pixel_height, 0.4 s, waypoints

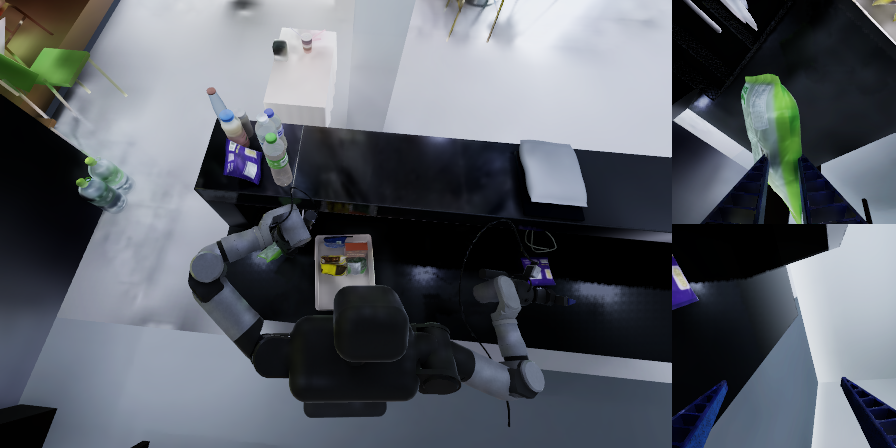R 817 1025 112, 96 27 0, 26 -93 -27, 102. L -201 1053 303, -25 97 3, 61 18 -77, 27. Camera 1281, 1 93 36, 100 -1 0

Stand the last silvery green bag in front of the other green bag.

R557298257499500500501 L324273296470547465494
